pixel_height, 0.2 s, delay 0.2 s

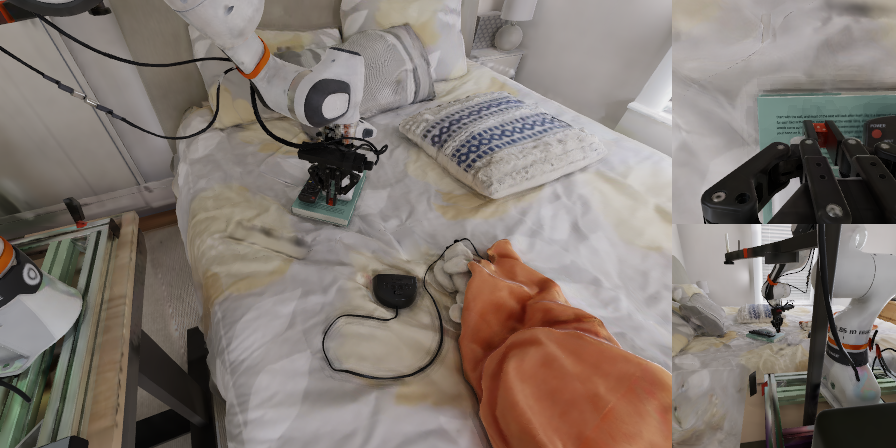R -14 527 617, -9 99 -12, -95 -5 30, 15. Camera 590, 0 71 71, 100 1 0

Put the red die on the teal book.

R336201051503498500485
